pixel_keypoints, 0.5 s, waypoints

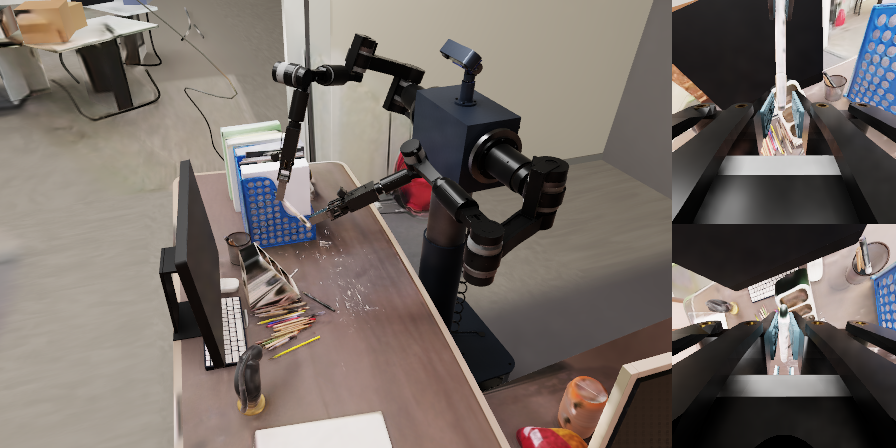R -167 -88 1501, -22 94 26, -3 -27 96, 12. L -63 -18 1523, -89 41 19, 5 -33 94, 21. Camera 1154, 0 -83 -56

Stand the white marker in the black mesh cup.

R453394496444453499445451493 L519461496484482498483489493
